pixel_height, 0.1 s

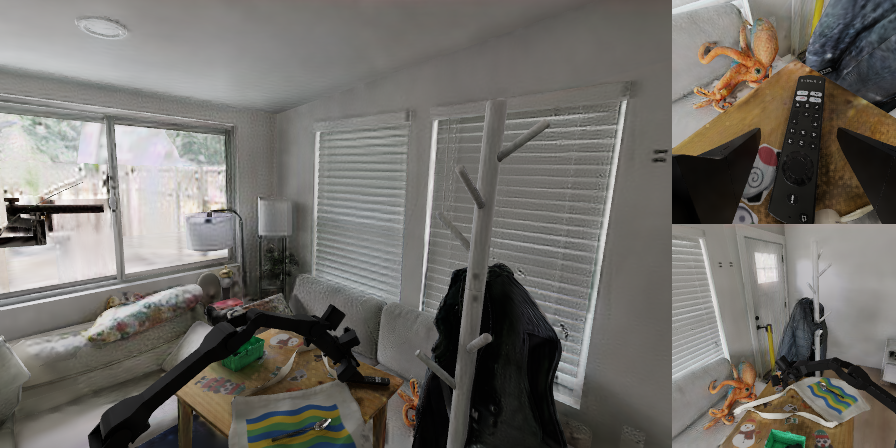R 95 617 979, 74 67 8, 11 0 -99, 69. Camera 653, 1 15 99, 100 -4 0

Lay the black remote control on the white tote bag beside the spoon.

R359372032500500501498
